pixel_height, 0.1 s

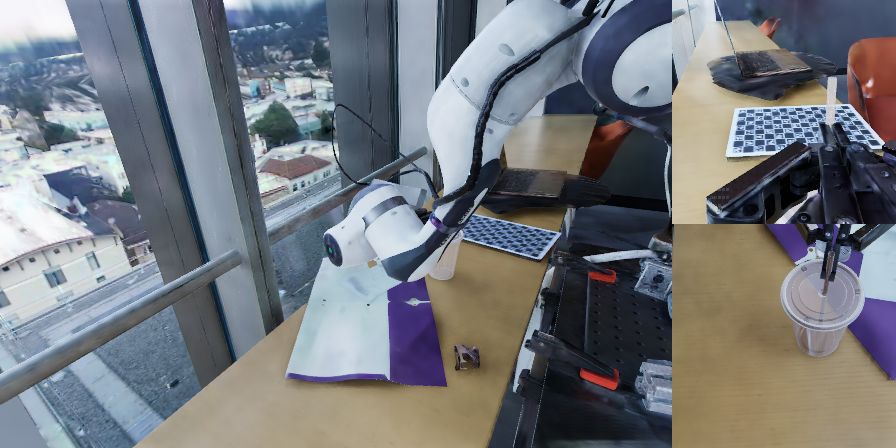R 227 352 783, 77 12 63, 63 -2 -77, 5. Camera 520, -4 41 91, 100 9 0

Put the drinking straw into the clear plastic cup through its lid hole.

R443216166502502501496
